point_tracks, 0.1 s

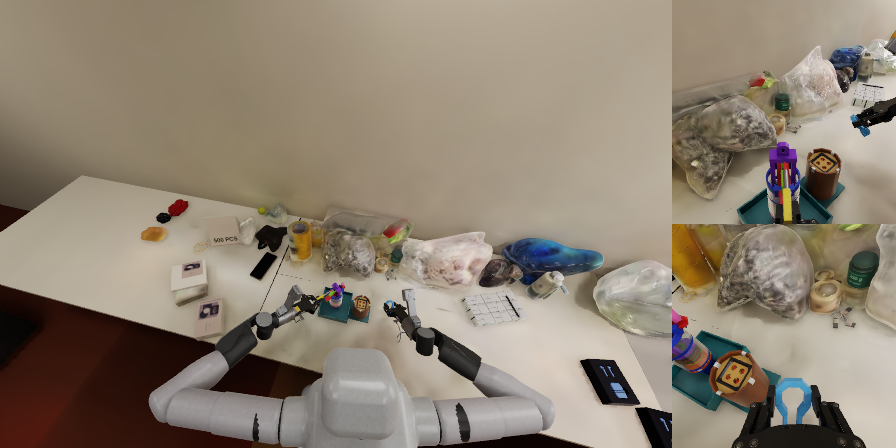R 246 366 1140, -28 -18 94, 96 -2 28, 38. L -75 325 1099, 73 -17 67, 61 60 -51, 9. Camera 1269, 2 -65 -76
0: (404.8, 319.5, 1.026)
1: (384.8, 306.0, 1.132)
2: (396.3, 304.6, 1.148)
10: (295.8, 310.0, 1.019)
11: (320.7, 301.5, 1.092)
12: (316.9, 296.5, 1.106)

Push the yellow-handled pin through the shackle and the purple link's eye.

0: (400.7, 319.0, 1.025)
1: (381.3, 304.0, 1.128)
2: (390.5, 302.5, 1.143)
10: (296.8, 308.9, 1.021)
11: (321.0, 299.6, 1.096)
12: (318.3, 296.1, 1.107)
